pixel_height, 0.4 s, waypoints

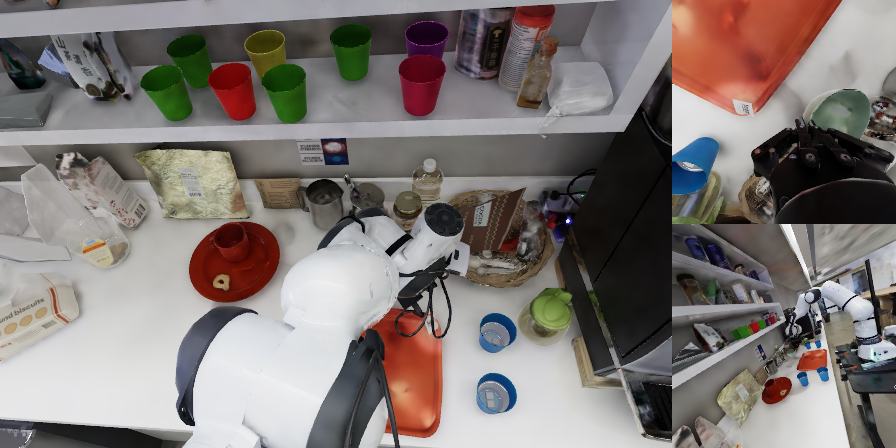R 86 936 481, -10 98 19, -49 -22 84, 7. Camera 1029, -9 82 57, 99 11 0

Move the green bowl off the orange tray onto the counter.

R413276092498499500493
